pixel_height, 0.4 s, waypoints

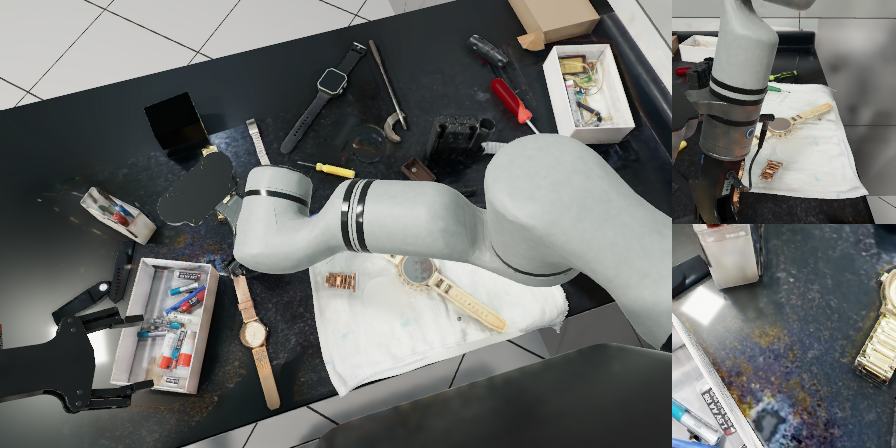R -132 696 227, -25 95 20, 62 0 79, 10. L -212 522 58, 78 58 24, 29 0 -96, 62. Camera 703, 0 93 36, 100 0 0

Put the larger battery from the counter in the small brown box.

R255240043500500500499 L133354182500500500499
